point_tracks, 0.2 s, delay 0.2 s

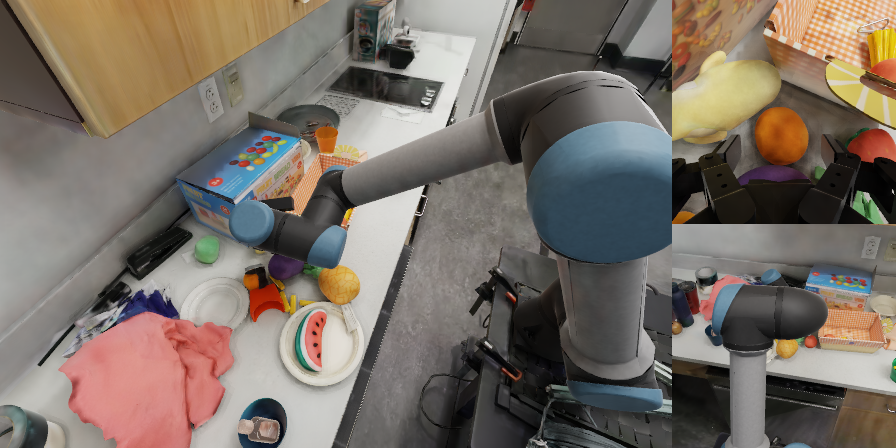R -117 52 807, 9 19 98, 99 -13 -7, 71. Camera 685, 0 -67 -74
0: (277.7, 237.4, 0.690)
1: (273.0, 246.7, 0.810)
2: (307.8, 242.3, 0.804)

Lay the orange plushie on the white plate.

0: (281.7, 238.1, 0.713)
1: (276.5, 247.2, 0.832)
2: (309.0, 243.2, 0.828)
